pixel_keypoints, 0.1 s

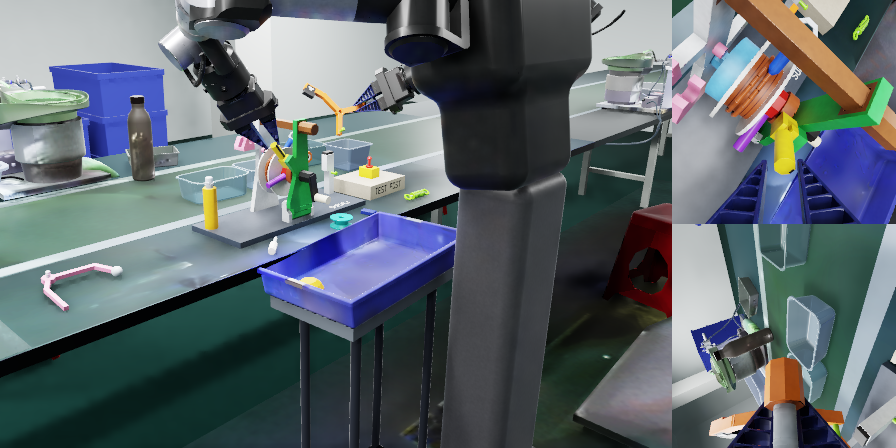R 58 -309 1663, -81 34 49, 36 93 -5, 14. L -137 -173 1327, 42 57 71, 90 -36 -24, 25. Camera 473, 1 -94 -33

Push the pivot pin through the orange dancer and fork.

R554299496514321494516331495 L406319500446371499425386501
